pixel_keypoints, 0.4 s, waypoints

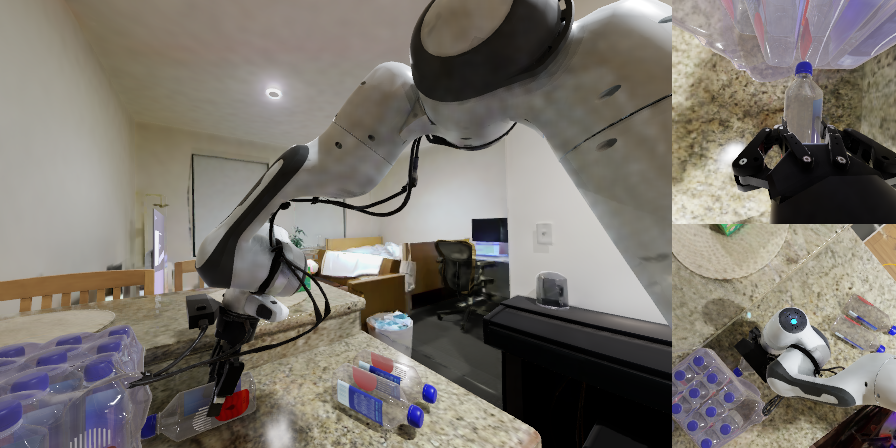R -233 333 447, -26 94 -22, -57 4 82, 53. Camera 363, -2 -100 2

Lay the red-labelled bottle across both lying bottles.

R403594511384697529380679497
